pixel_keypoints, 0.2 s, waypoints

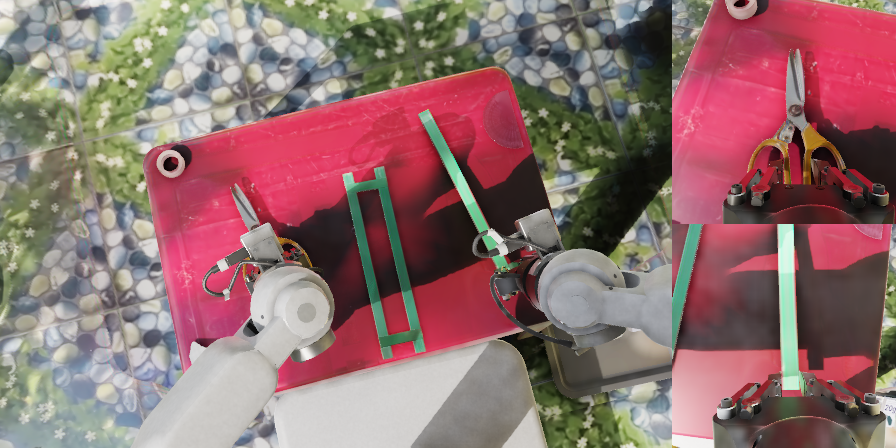R 257 69 1138, -7 -2 100, 92 -40 6, 17. L -97 58 1154, -16 -13 98, 89 -46 8, 29. Camera 1178, 0 -17 -99

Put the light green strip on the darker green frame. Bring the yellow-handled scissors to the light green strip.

R693569487661558489673549487 L442575500443548499431555501
